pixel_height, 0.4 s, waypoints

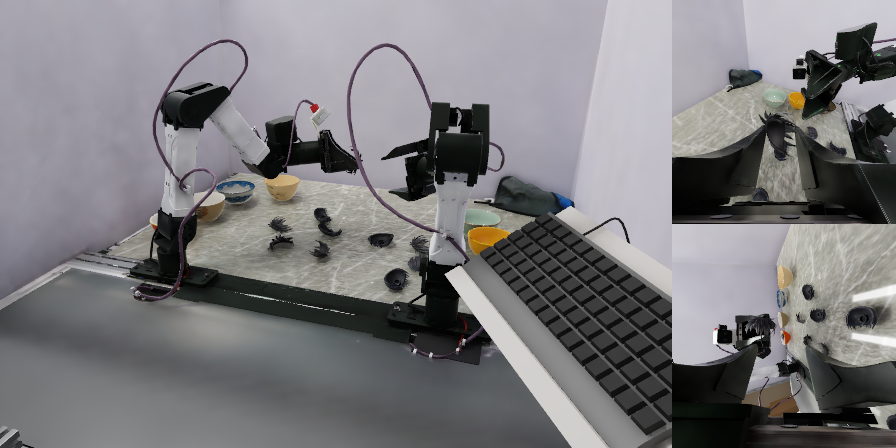R 140 388 1203, -48 31 82, 24 95 -22, 79. L 48 375 1266, 99 -11 0, -2 -16 -99, 46. Camera 592, 0 40 92, 100 0 0

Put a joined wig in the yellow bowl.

R378162227510485530501 L355161217500500500493
